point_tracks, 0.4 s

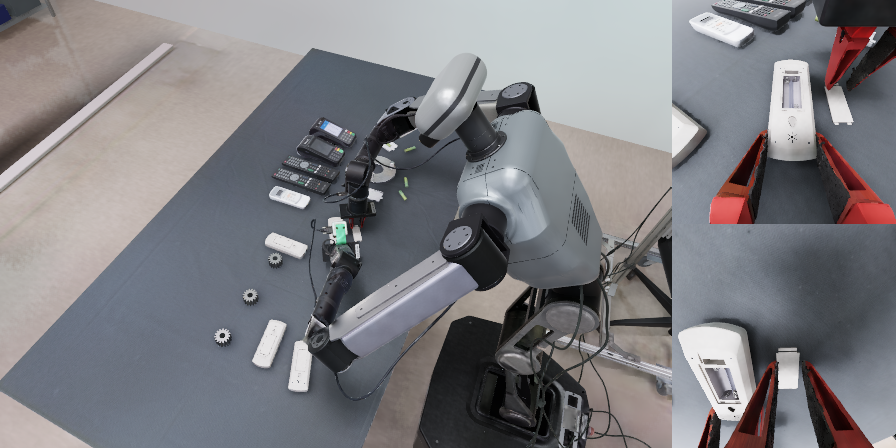R 65 7 1493, 0 65 76, 99 -10 8, 22. L 9 71 1449, -8 -17 98, 100 -7 7, 49. Camera 1167, 0 -64 -76
0: (358.0, 200.1, 1.402)
1: (350.2, 226.8, 1.491)
2: (363.3, 225.6, 1.495)
10: (342.6, 256.6, 1.332)
11: (350.0, 246.4, 1.452)
12: (327.8, 247.9, 1.447)

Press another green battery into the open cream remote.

0: (371.5, 180.1, 1.381)
1: (362.7, 208.5, 1.471)
2: (375.6, 206.9, 1.475)
10: (342.6, 256.6, 1.331)
11: (343.0, 246.9, 1.450)
12: (334.8, 247.4, 1.448)
